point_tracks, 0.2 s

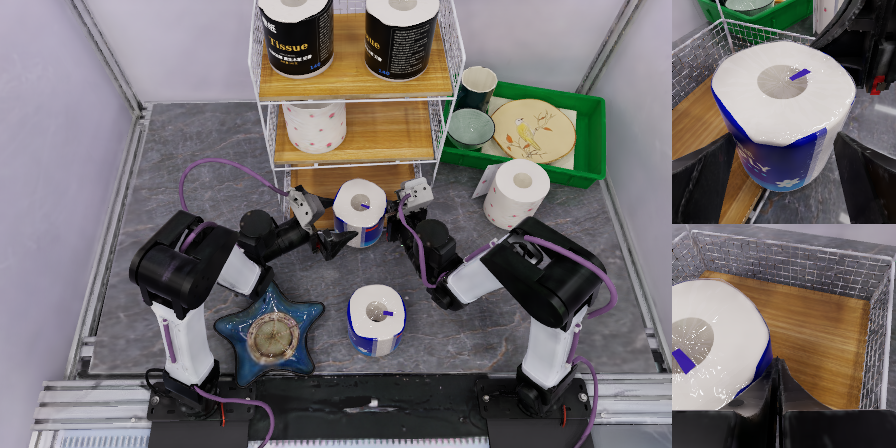R 107 -43 1008, -36 -76 54, 93 -31 18, 0. L 12 -14 990, 87 -44 22, 49 78 -39, 77. Camera 956, -3 -49 -87
0: (413.3, 248.8, 0.943)
1: (383.3, 204.6, 1.006)
2: (392.1, 201.7, 1.010)
10: (289.4, 243.6, 0.964)
11: (353.9, 236.2, 0.971)
12: (330.4, 199.3, 1.009)

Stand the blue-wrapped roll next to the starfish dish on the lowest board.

0: (425.9, 255.4, 0.935)
1: (395.4, 212.1, 1.004)
2: (404.2, 209.1, 1.007)
10: (291.7, 250.5, 0.981)
11: (352.0, 233.6, 1.004)
12: (322.4, 203.4, 1.040)
